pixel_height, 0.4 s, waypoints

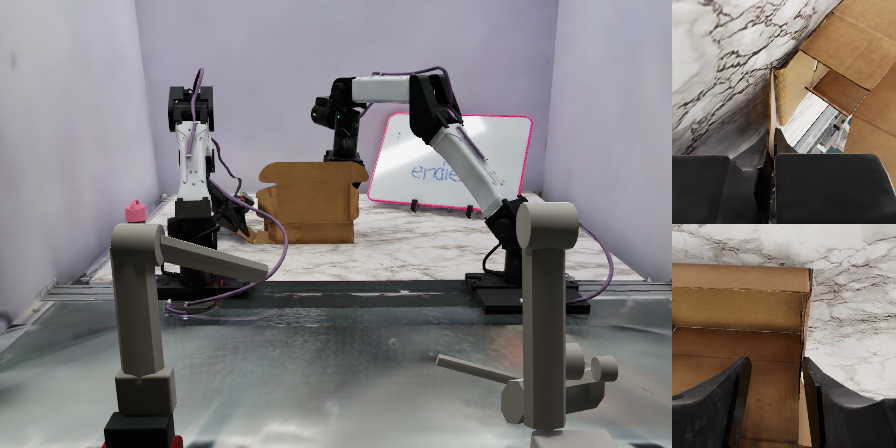R 13 357 1415, -8 99 10, 100 8 3, 42. L -217 443 1395, 74 62 -24, 65 -76 1, 1. Camera 461, 0 29 96, 100 0 0

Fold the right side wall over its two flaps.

R330203084497501511502 L245232018500500500499
